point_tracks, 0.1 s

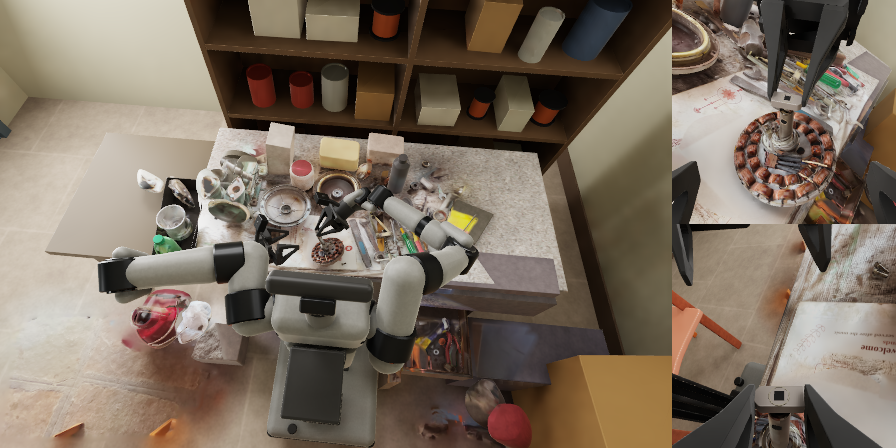R -55 23 1183, -74 63 23, -26 -59 76, 25. L -145 53 1154, 89 -21 40, 46 47 -76, 89. Camera 1178, 2 -48 -88
0: (346.5, 207.6, 1.155)
1: (320.8, 235.4, 1.166)
2: (317.6, 227.0, 1.200)
10: (253.7, 249.6, 1.105)
11: (297.0, 249.5, 1.112)
12: (284.6, 232.3, 1.195)

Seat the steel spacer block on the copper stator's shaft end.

0: (347.0, 207.7, 1.155)
1: (320.4, 233.1, 1.176)
2: (319.0, 229.4, 1.191)
10: (253.7, 249.5, 1.105)
11: (297.0, 249.4, 1.112)
12: (284.7, 232.2, 1.195)
